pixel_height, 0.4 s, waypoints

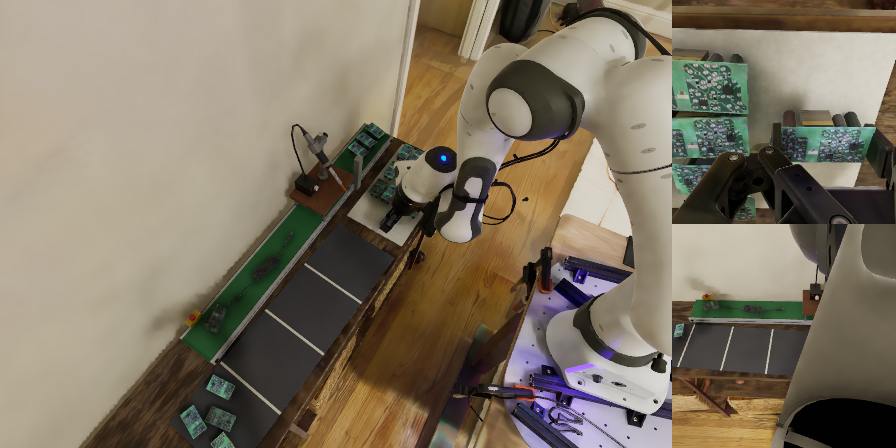R 154 970 589, -21 97 14, -56 0 -83, 62. Camera 993, 0 86 51, 100 0 0

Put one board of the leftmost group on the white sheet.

R390220027500501500460
